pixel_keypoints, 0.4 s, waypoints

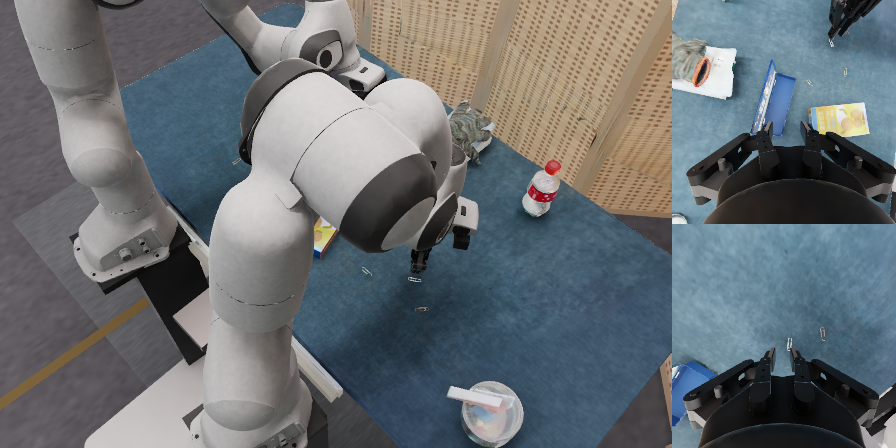R 168 76 1174, -2 58 81, -18 80 -57, 24. L 47 -178 1268, 21 75 63, -56 62 -55, 44. Camera 1064, 0 -57 -82

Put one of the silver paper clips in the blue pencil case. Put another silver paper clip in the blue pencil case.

R588522507583555508579584506 L525348476528425486535405482
